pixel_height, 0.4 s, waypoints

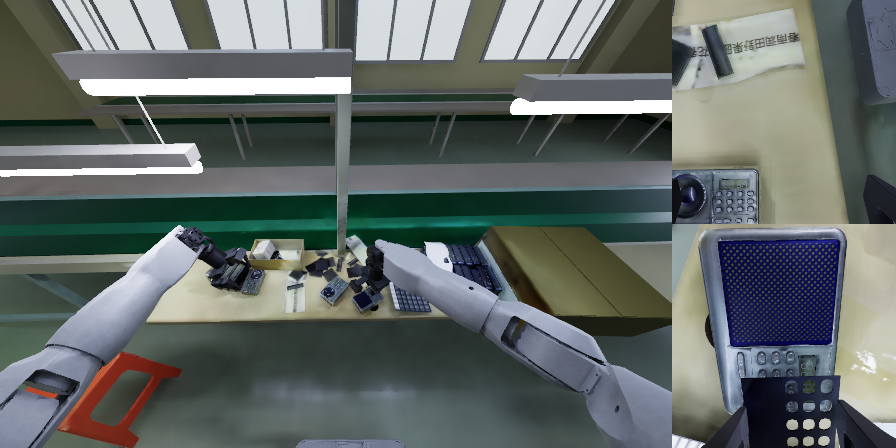R 146 765 437, 2 100 -3, -52 4 85, 44. L -324 650 415, 53 85 -6, -12 0 -99, 89. Base. Camera 834, 0 69 72, 100 0 0

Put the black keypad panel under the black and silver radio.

R374288066500499500497 L243276184500500500499 B500500500
